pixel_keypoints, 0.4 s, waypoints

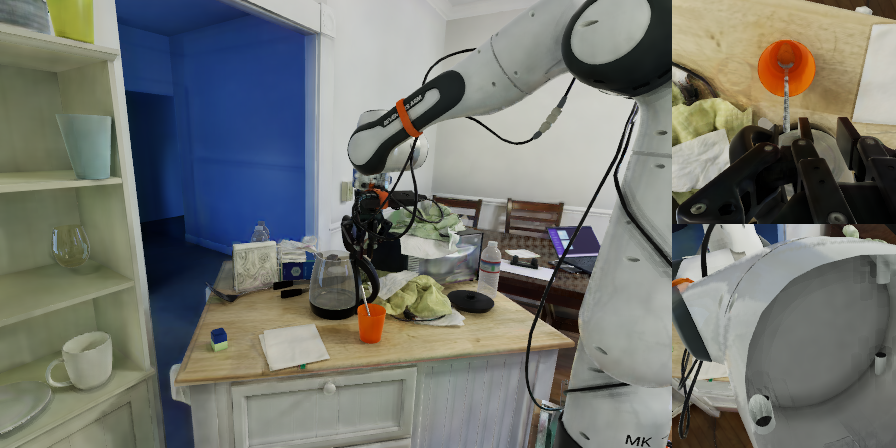R 74 76 875, -4 96 28, -93 6 -35, 24. Camera 512, 2 -97 -23

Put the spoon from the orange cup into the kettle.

R531520578533579575521582580
